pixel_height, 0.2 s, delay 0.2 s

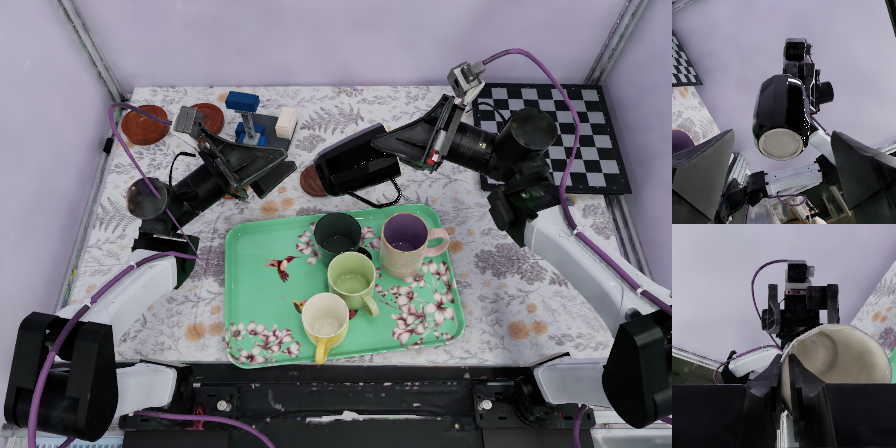R 49 565 470, -92 -15 36, 3 89 45, 7. L -99 609 473, 81 -28 52, -4 -90 -43, 85. Camera 948, -2 86 51, 100 3 0

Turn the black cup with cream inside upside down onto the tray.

R381140383499500500493 L294156344502501501501
